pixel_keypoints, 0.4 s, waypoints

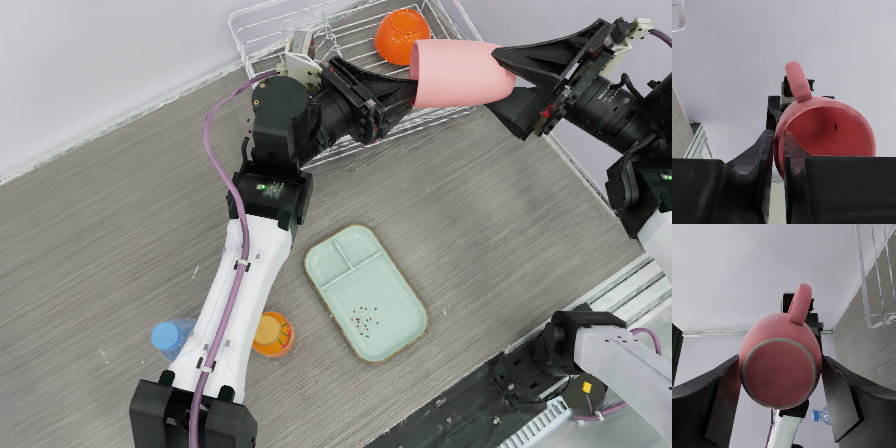R 190 -177 536, -76 -61 23, 1 35 94, 63. L 95 -170 570, 75 -61 24, 0 -37 -93, 8. Camera 758, 0 -33 -94

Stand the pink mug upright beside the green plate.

R749362498667255530653296470 L504378500577289506574304494
